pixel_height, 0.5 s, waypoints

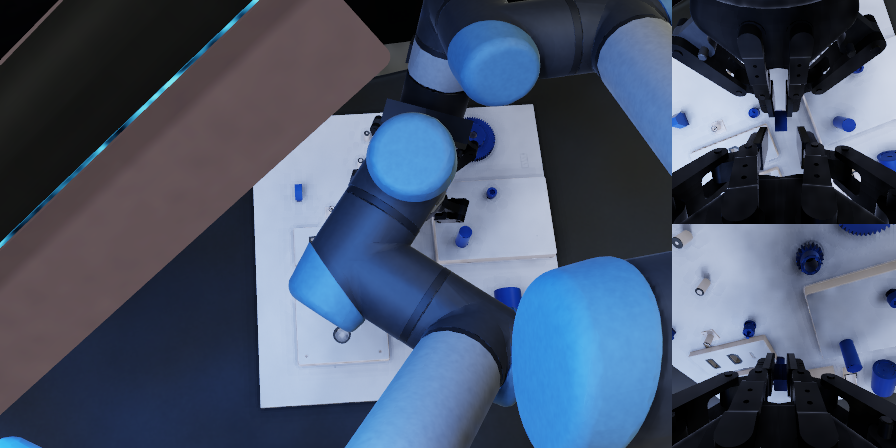R 92 977 389, -15 85 -51, 96 0 -28, 11. L 83 949 352, 6 98 20, 96 0 -28, 27. Camera 1058, 0 94 33, 100 0 0

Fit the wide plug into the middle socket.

R412185082500499500489 L405209092499500500501
